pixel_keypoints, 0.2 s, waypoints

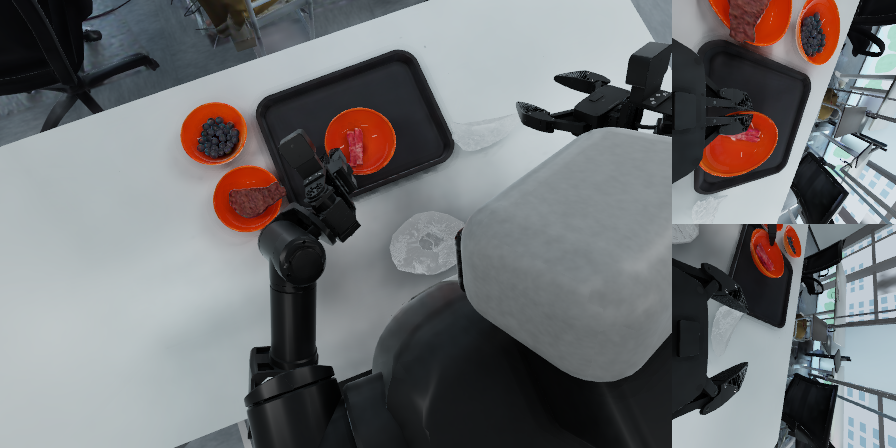R 383 -261 748, -46 -54 71, 82 -56 11, 92. L -13 -150 831, -3 -54 84, 85 -46 -26, 4. Camera 884, -1 -18 -98

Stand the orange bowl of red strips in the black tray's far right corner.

L510392518512357516504363514
